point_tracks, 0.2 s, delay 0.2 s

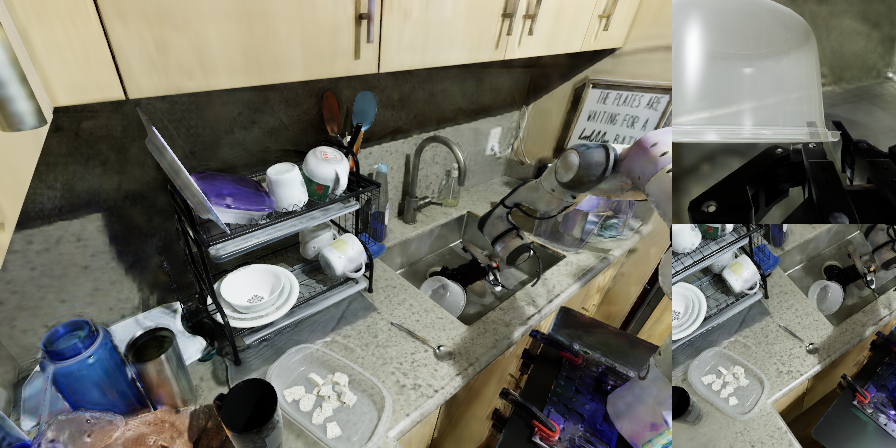R 329 220 1092, -91 42 -3, -25 -49 84, 11. Camera 659, -1 -85 -52
0: (466.0, 274.6, 1.096)
1: (436.4, 292.8, 1.079)
2: (431.7, 286.7, 1.105)

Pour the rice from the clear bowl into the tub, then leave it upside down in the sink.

0: (466.3, 276.2, 1.098)
1: (435.7, 293.4, 1.088)
2: (432.8, 289.3, 1.105)
